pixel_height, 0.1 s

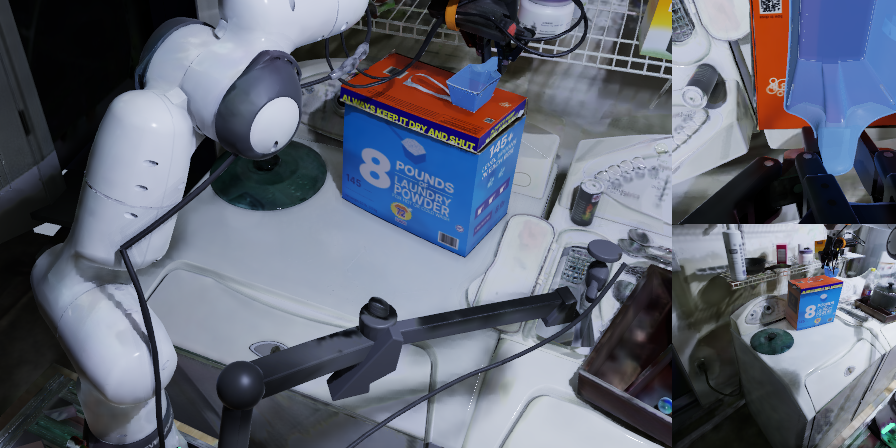R 267 635 1118, 18 96 20, -78 2 63, 27. Camera 969, 0 66 75, 100 0 0

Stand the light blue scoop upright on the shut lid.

R498074315500500502473
